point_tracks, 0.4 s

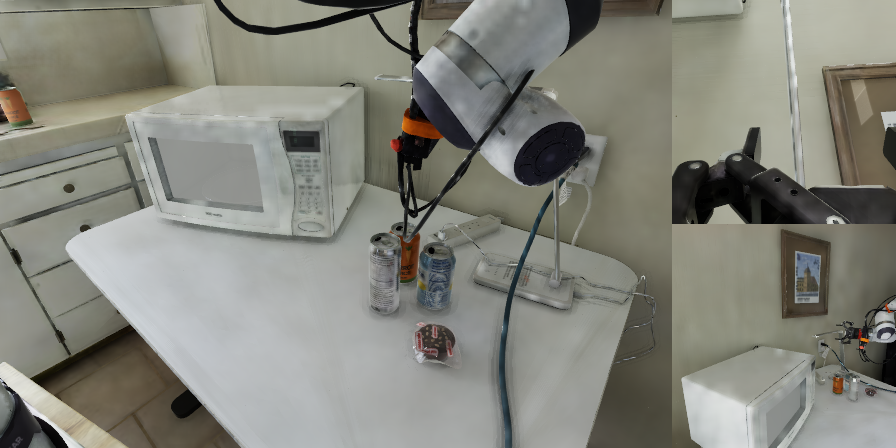R 198 -249 643, -2 -54 84, 3 -84 -54, 88. Camera 513, -5 -87 -50
0: (474.3, 97.0, 0.542)
1: (445.4, 111.1, 0.672)
2: (457.6, 45.1, 0.614)

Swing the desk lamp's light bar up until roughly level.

0: (477.3, 104.3, 0.529)
1: (446.5, 119.3, 0.660)
2: (457.6, 52.0, 0.604)
